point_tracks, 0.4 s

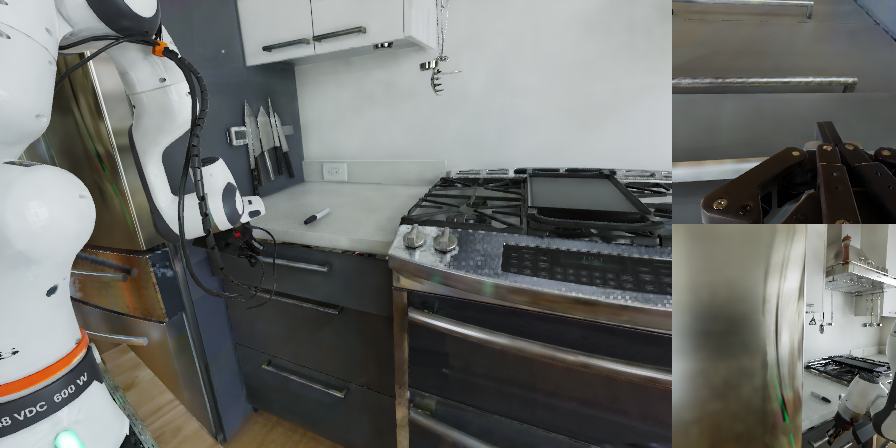R -244 113 970, 16 74 66, -90 -16 40, 0. Camera 312, -8 -94 -32
0: (239.2, 233.1, 0.891)
1: (256.2, 263.0, 0.966)
2: (250.8, 261.6, 0.974)

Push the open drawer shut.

0: (246.6, 230.9, 0.920)
1: (262.9, 259.4, 0.997)
2: (257.4, 258.0, 1.005)
